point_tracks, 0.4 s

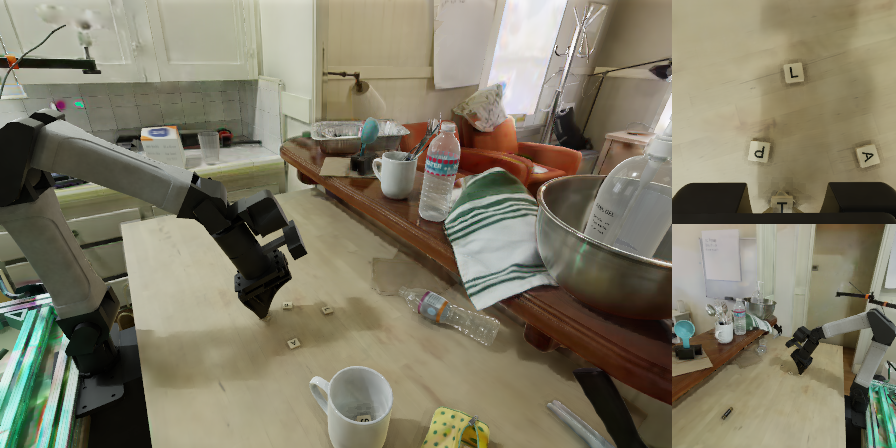R -149 170 670, 38 76 53, 27 46 -85, 15. Camera 488, 3 -88 -47
0: (226.6, 268.2, 0.606)
1: (259.7, 304.3, 0.685)
2: (261.1, 316.2, 0.655)

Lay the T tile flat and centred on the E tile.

0: (226.8, 268.4, 0.607)
1: (259.3, 301.5, 0.693)
2: (261.5, 319.9, 0.647)
